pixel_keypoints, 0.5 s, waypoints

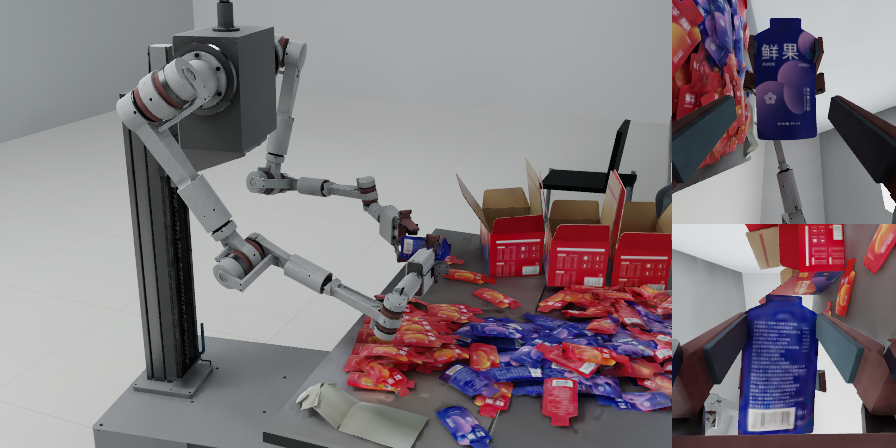R 253 64 1847, 41 -32 86, 1 94 34, 58. L 195 54 1878, 30 33 -89, 1 -94 -35, 77. Base. Camera 868, 0 -94 -34

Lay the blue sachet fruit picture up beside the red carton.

R588566500603520501602557499 L559512487577519489576555483 B500500500
